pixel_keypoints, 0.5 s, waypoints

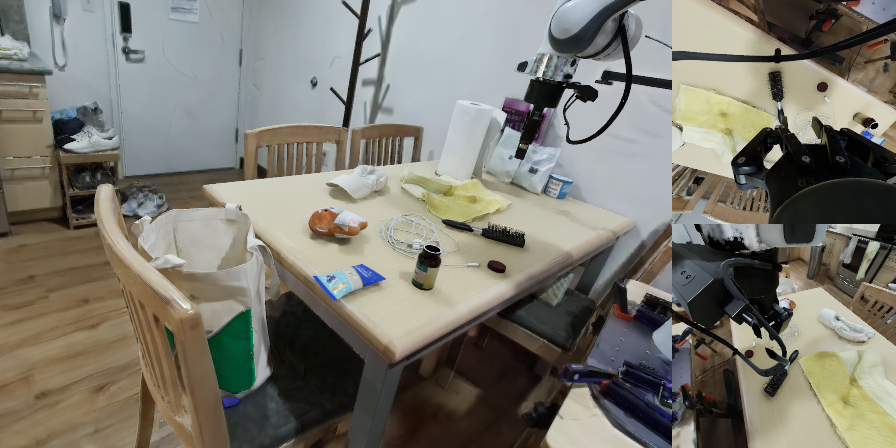R 445 -171 960, -19 89 42, -42 31 -85, 46. Camera 433, 15 -89 -42

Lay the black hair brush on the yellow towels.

R661389607646447604648461602
